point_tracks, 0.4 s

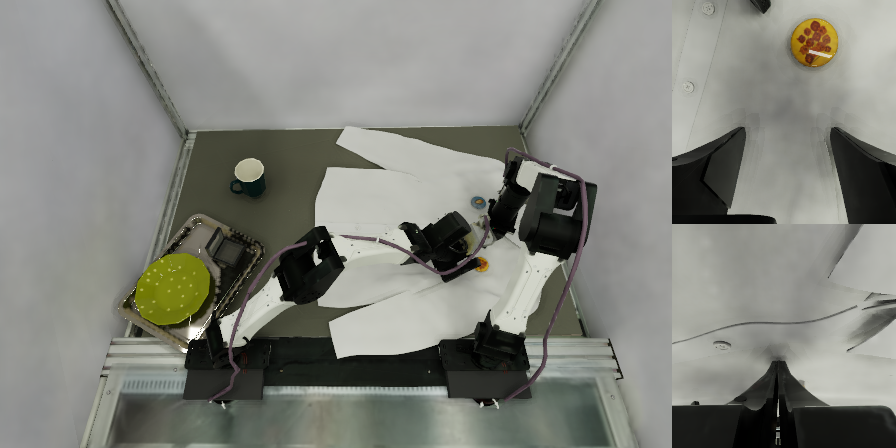R 422 50 1038, -7 60 79, 88 41 -24, 0. L 308 94 985, 69 15 71, 28 85 -45, 76. Camera 949, -3 -50 -86
0: (504.7, 215.4, 0.942)
1: (482.9, 240.5, 1.040)
2: (489.9, 243.5, 1.035)
10: (428.5, 255.3, 0.900)
11: (459.2, 275.9, 0.964)
12: (444.2, 243.8, 1.007)

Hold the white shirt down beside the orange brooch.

0: (505.0, 219.2, 0.945)
1: (483.8, 245.4, 1.039)
2: (490.8, 248.4, 1.034)
10: (451.1, 258.4, 0.901)
11: (488.6, 273.1, 0.951)
12: (469.4, 242.2, 0.998)
